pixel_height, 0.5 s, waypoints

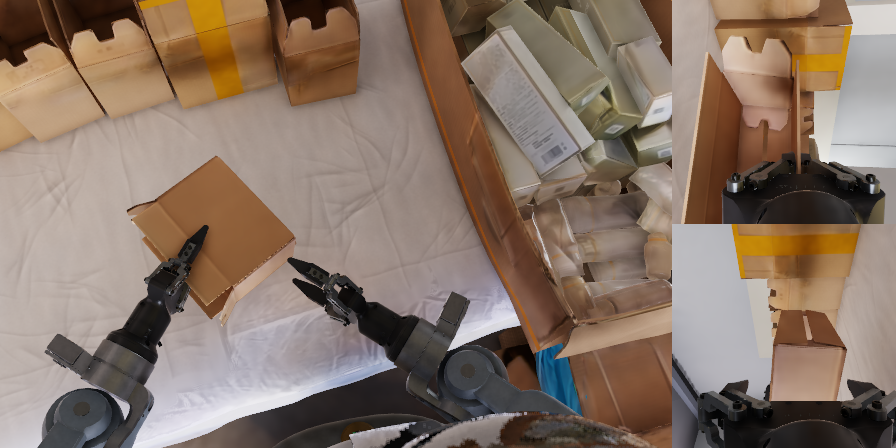R -65 906 254, -85 0 53, 0 100 -1, 103. L -184 876 300, 42 10 90, 5 -99 9, 3. Camera 1071, 0 94 33, 100 0 0

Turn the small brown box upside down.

R290269165500500500500 L208225207503500498497
